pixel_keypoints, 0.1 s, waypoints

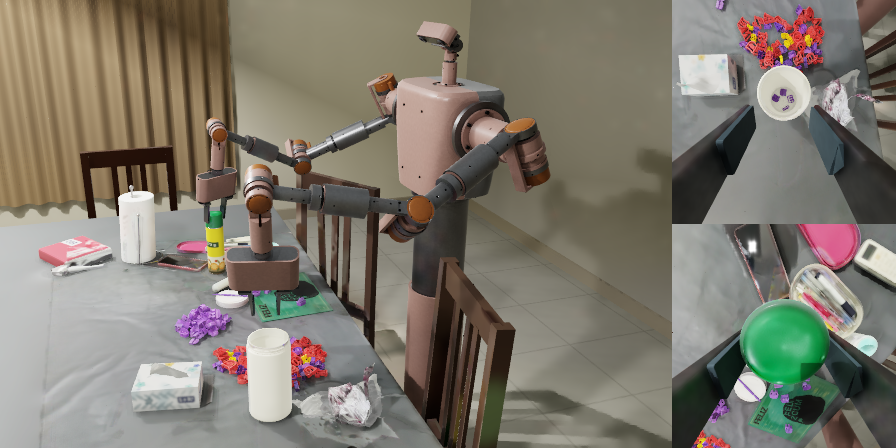R -405 -25 2250, -13 88 45, 67 -25 70, 58. L -151 180 1447, -3 77 64, 100 -2 6, 47. Camera 950, 0 -94 -34

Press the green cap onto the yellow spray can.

R381437499375488505384485493 L428566499445625500417626500
